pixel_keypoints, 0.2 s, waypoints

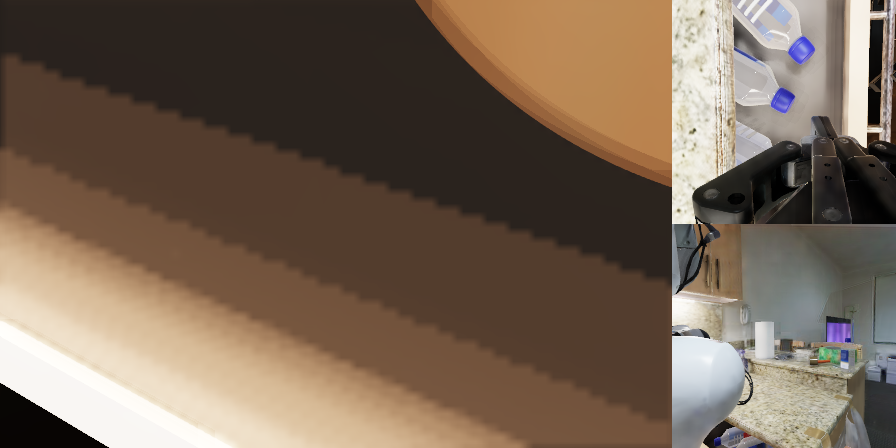R 94 130 966, -3 52 86, 84 48 -26, 0. Camera 741, 0 -78 -63

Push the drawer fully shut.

R591602493567656493583671492
